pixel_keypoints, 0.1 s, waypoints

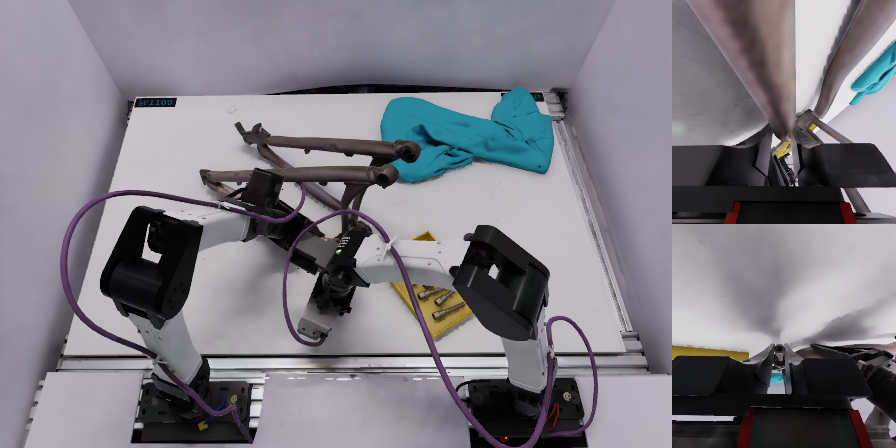R 4 108 1003, -12 32 94, -93 -37 2, 17. L -49 31 1057, 45 12 88, 50 -86 -14, 28. Camera 953, -2 -51 -86

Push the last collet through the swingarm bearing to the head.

R512559501510584501501579501 L447509500479512502474524499
